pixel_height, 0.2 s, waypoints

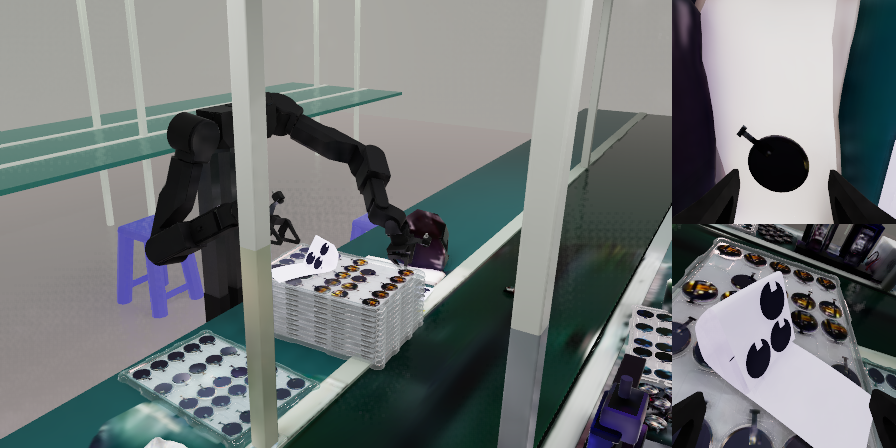R -135 631 1591, 78 36 -51, -41 -31 -86, 99. L 232 821 1853, 26 96 9, -39 19 -90, 55. Camera 861, 0 34 94, 100 0 0

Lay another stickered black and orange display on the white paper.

L407253084499504501502
